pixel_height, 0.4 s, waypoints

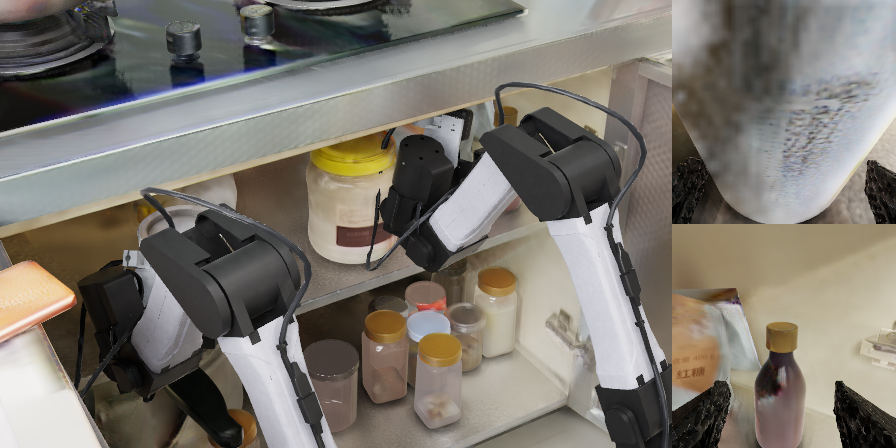R 178 718 1321, 57 -8 81, 82 -2 -58, 64. L -219 834 1125, 19 26 95, 98 -4 -19, 94. Camera 861, -1 54 84, 100 2 0

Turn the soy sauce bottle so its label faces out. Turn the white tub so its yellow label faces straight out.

R480141142499492500501 L172283075504488503501
